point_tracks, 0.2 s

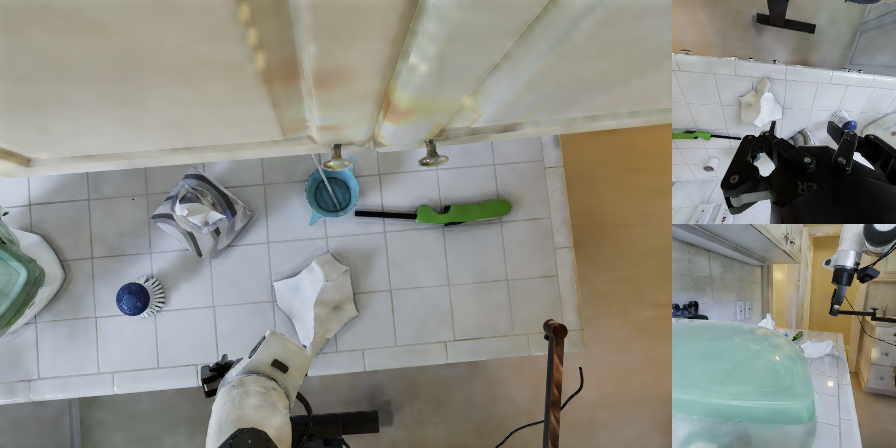R -121 199 845, -10 -7 99, -98 18 -9, 88. Camera 1058, 1 -7 -100
0: (253.4, 382.3, 0.726)
1: (291.8, 347.2, 0.850)
2: (221.6, 361.3, 0.841)

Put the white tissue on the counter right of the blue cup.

0: (283.3, 361.4, 0.758)
1: (317.7, 328.6, 0.880)
2: (250.7, 343.5, 0.874)
